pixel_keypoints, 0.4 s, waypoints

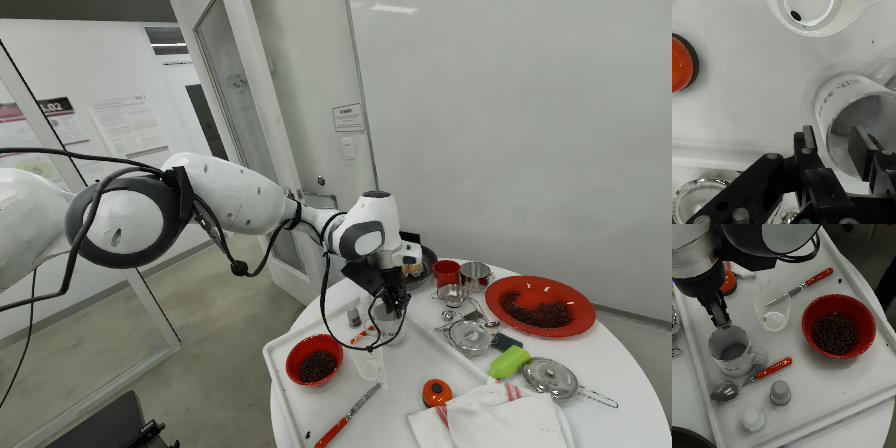R 157 239 740, 20 91 37, -50 -23 83, 31. Camera 666, -21 -90 -39

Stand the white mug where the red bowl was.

R556596531569656528554639535
